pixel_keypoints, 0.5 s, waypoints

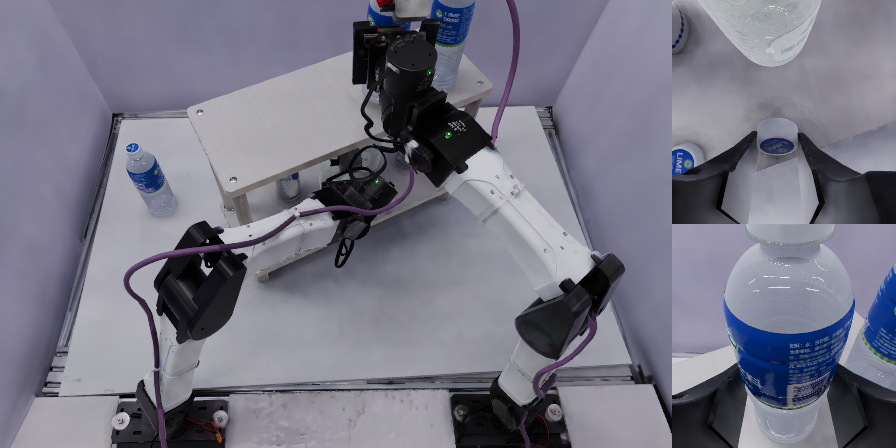R 76 -270 738, -6 -85 53, 100 -5 2, 57. L 15 -19 1002, -10 -27 96, 99 -11 7, 29. Camera 942, 0 -53 -85

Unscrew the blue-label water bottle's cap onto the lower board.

R562330517541250519564249518 L512512511510487508500488510
